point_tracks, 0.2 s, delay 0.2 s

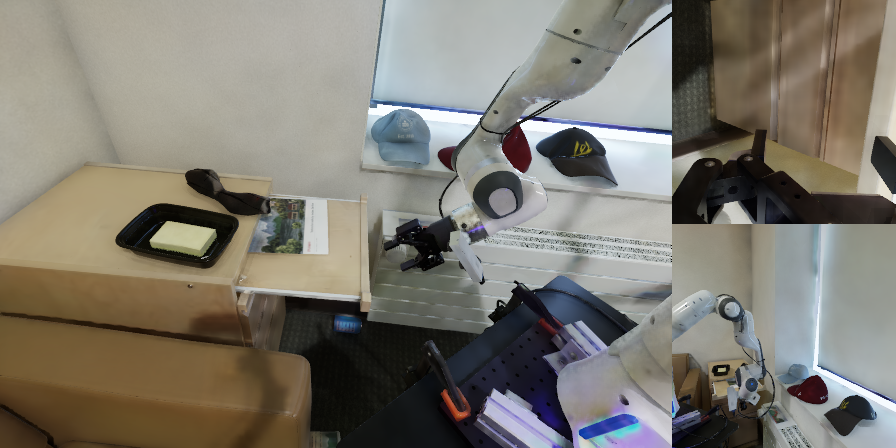R 145 84 806, -81 44 38, -58 -66 -48, 76. Camera 506, 7 -77 -64
0: (439.1, 237.5, 0.760)
1: (403.3, 269.2, 0.829)
2: (384.2, 245.7, 0.783)

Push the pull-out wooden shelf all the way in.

0: (435.8, 236.2, 0.764)
1: (399.4, 266.4, 0.835)
2: (381.0, 242.8, 0.787)
